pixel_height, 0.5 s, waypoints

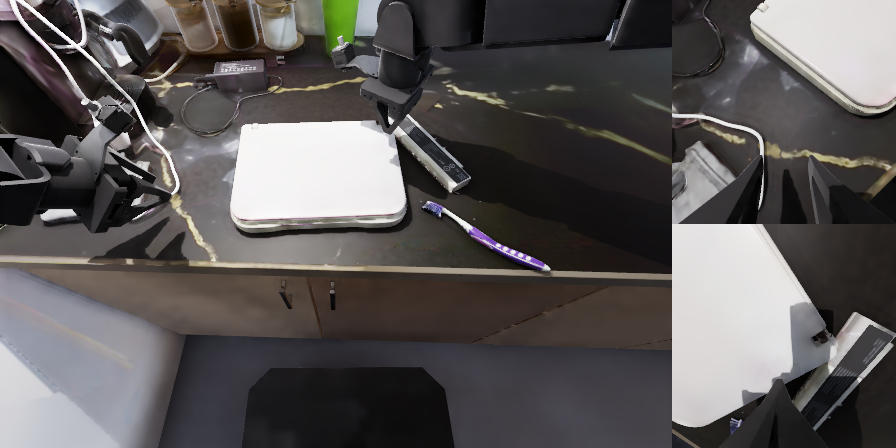R 84 343 383, -1 100 -1, 56 1 83, 0. L -257 334 253, 35 78 52, 72 13 -69, 36. Base. Camera 407, -1 86 50, 100 1 0

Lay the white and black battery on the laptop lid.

R402123064502517499550 L154189074500500500501 B500500500
